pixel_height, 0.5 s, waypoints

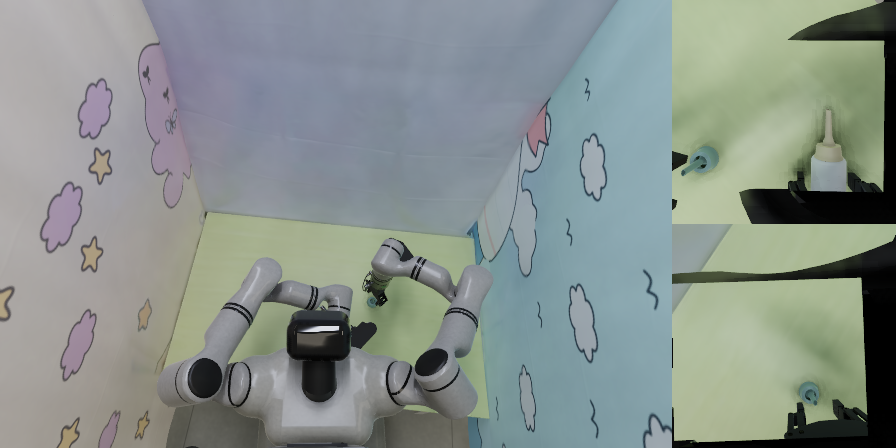R 151 1241 403, 0 100 0, 51 0 -86, 41. L 18 1293 299, -4 100 3, -70 0 -72, 61. Camera 1316, 2 88 47, 100 -2 0

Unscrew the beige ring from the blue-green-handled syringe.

R375296075501500500501 L333333022500500500439
